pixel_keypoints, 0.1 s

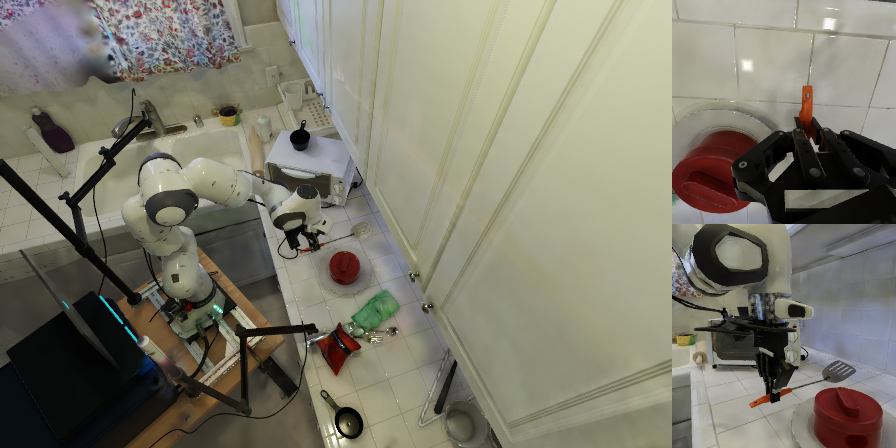R -95 94 1465, -1 59 81, -38 -75 55, 17. Camera 1290, 0 -59 -81

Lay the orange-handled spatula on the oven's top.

R475510501478539504476533497
